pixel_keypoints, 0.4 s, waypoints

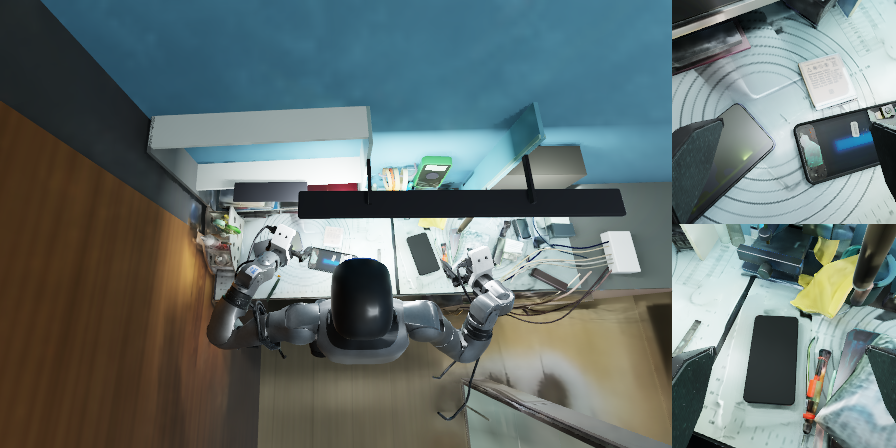R 333 90 902, -32 -53 79, 93 -34 16, 82. L -114 54 970, 43 -34 84, 87 40 -28, 82. Camera 1082, -1 -30 -96

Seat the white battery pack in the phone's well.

L498539611516522626486517600
